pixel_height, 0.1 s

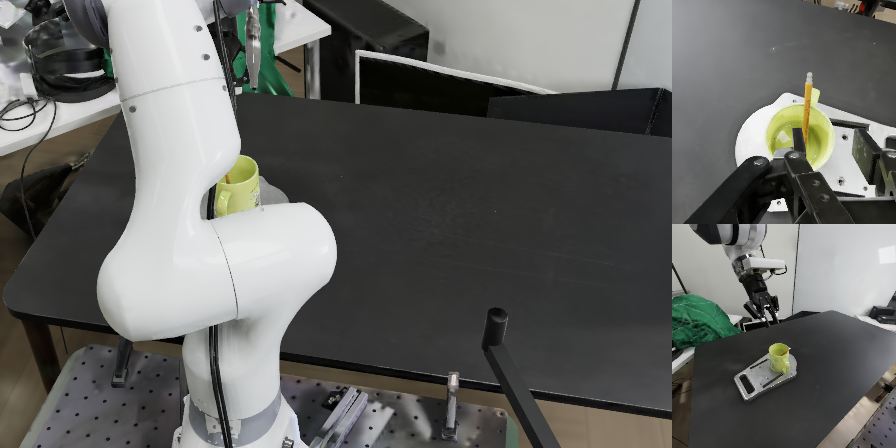R -193 810 1179, 5 82 -57, -99 -1 -10, 39. Camera 1045, 0 68 74, 100 0 0

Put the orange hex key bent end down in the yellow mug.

R221104235500500500501
